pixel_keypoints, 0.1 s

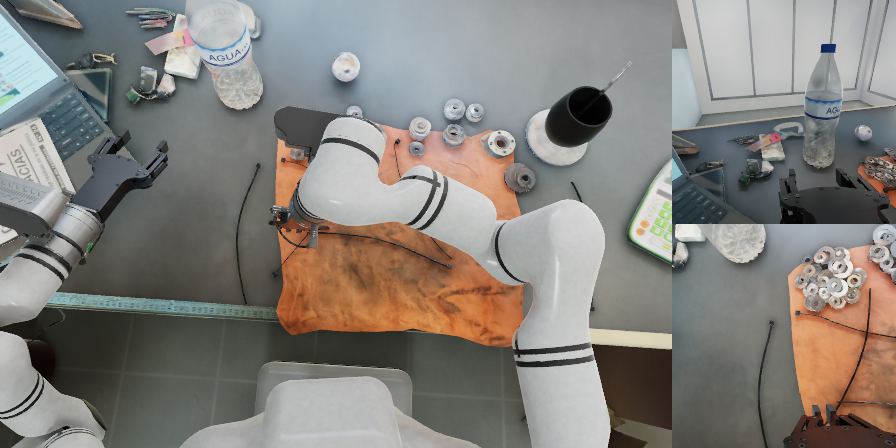R -66 4 717, -24 19 95, 97 10 22, 12. L -284 -116 660, 28 -76 59, 95 29 -7, 56. Camera 739, 1 -26 -96

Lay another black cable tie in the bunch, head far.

R494479499470503501486506499 L264468495335394503292372501
